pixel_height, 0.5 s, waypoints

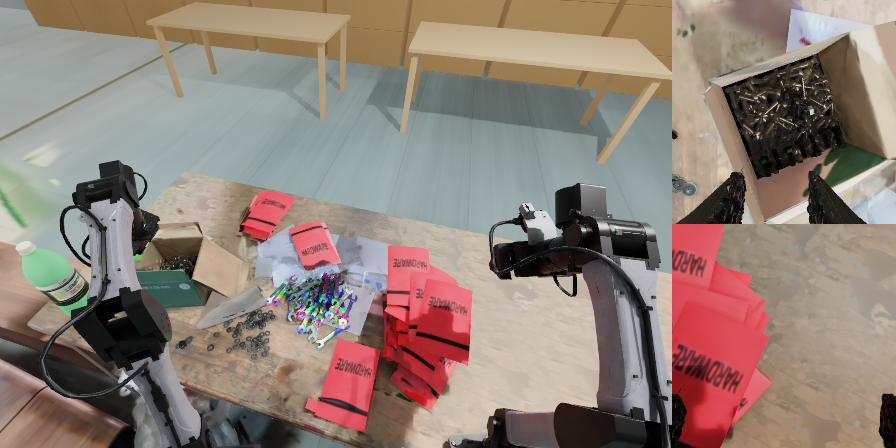R 375 544 415, -4 87 49, 100 1 6, 94. L -475 607 522, -30 91 28, 29 -19 94, 33. Camera 867, 0 71 70, 100 0 0

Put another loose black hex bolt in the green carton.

R515265323500500500500 L133280229486509495501
